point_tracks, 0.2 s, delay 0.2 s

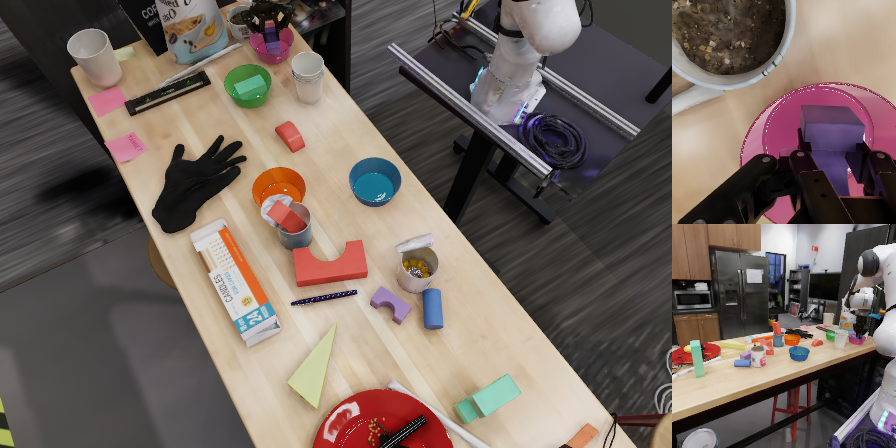R -174 -503 1304, 0 44 90, 97 -21 10, 30. Camera 976, 0 -45 -89
0: (265.3, -1.1, 1.196)
1: (262.0, 38.7, 1.301)
2: (280.5, 35.6, 1.306)

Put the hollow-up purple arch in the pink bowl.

0: (265.1, 2.6, 1.206)
1: (257.9, 42.7, 1.310)
2: (283.8, 38.4, 1.317)
